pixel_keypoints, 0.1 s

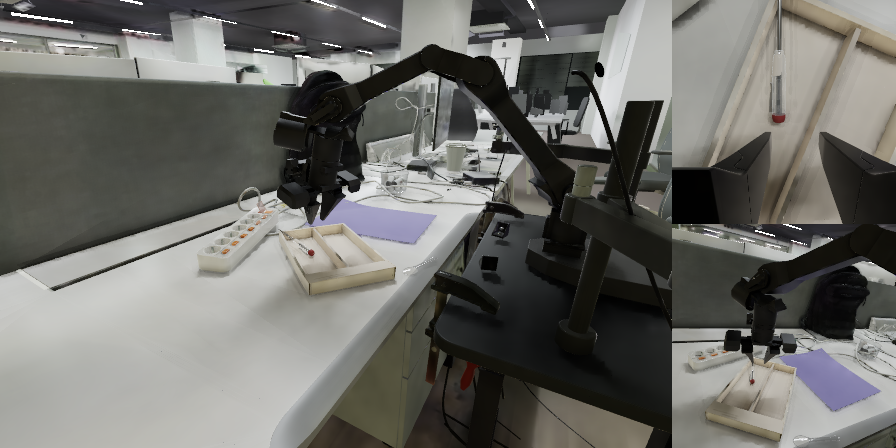R -42 -14 763, -16 83 53, 74 -26 62, 31. Camera 341, 0 -94 -34

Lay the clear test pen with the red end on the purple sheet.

R487423508471499510487491505
